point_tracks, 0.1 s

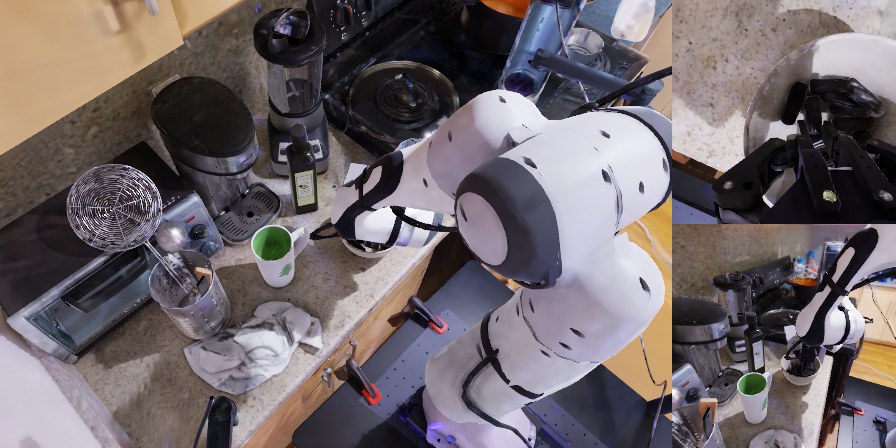R 77 30 1108, -18 44 88, 29 -83 47, 22. Camera 1013, 1 -50 -86
0: (384.6, 213.3, 1.002)
1: (367.7, 245.3, 1.098)
2: (372.6, 229.7, 1.118)

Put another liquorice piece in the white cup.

0: (380.6, 215.0, 1.018)
1: (364.5, 246.6, 1.113)
2: (369.1, 231.1, 1.133)
